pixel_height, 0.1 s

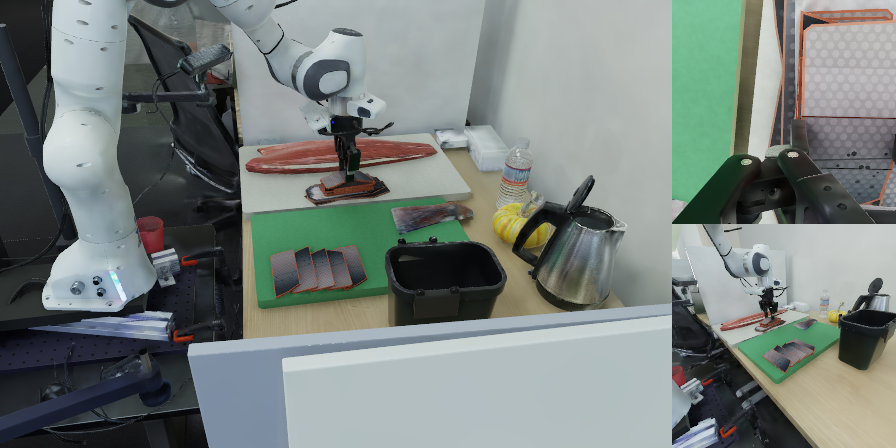R 28 665 1169, -1 100 0, -28 0 96, 52. Camera 741, 0 57 82, 100 0 0

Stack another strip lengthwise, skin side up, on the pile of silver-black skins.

R346176070500500499460
